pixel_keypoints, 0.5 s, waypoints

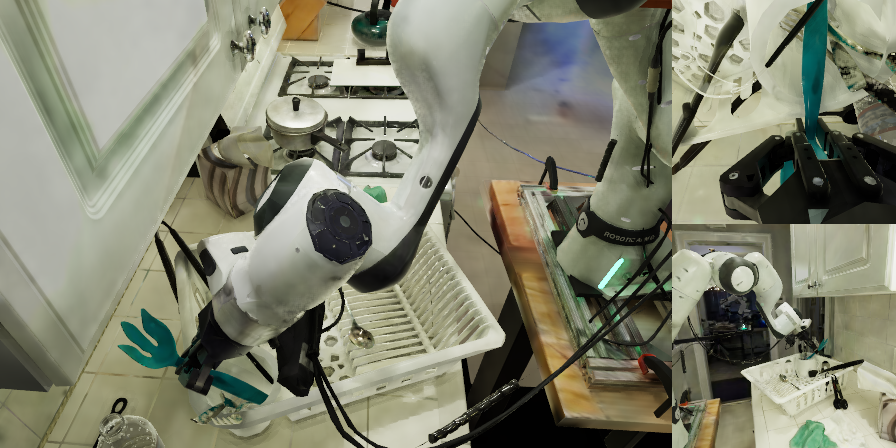R -195 185 604, -58 54 61, -12 69 -72, 20. Camera 684, 0 -73 -68

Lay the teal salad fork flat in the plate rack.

R394592389331630367324651388
